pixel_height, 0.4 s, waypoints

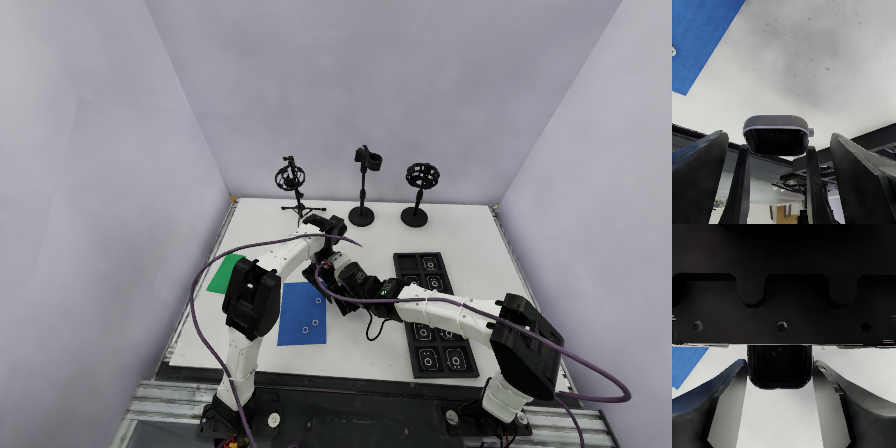R 4 739 363, -44 72 53, 77 -1 64, 43. L -13 746 387, 10 99 -13, 77 0 64, 70. Camera 832, -2 75 66, 100 3 0

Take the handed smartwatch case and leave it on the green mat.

R345297093501500500457 L338291086500500500459
